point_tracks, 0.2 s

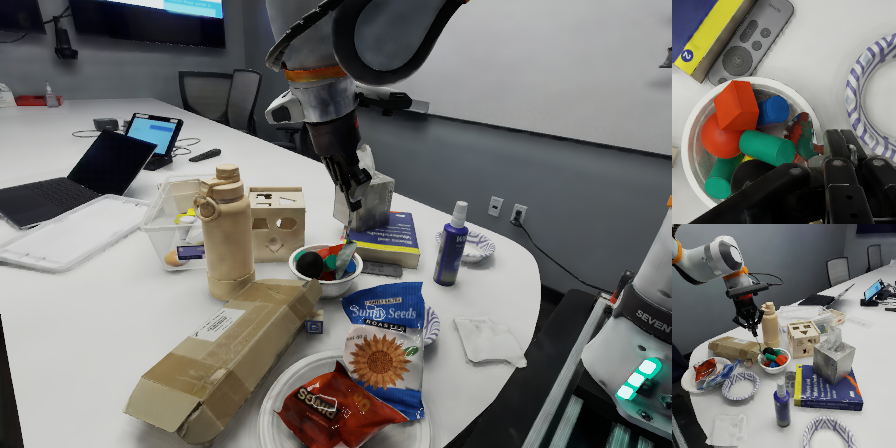R 32 -36 592, 25 75 62, 45 47 -76, 3. Camera 444, 6 -90 -43
0: (337.4, 141.0, 0.518)
1: (351.4, 200.3, 0.601)
2: (358.0, 206.0, 0.584)

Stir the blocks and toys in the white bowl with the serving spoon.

0: (313.8, 131.0, 0.575)
1: (337.2, 192.2, 0.634)
2: (342.3, 193.9, 0.616)
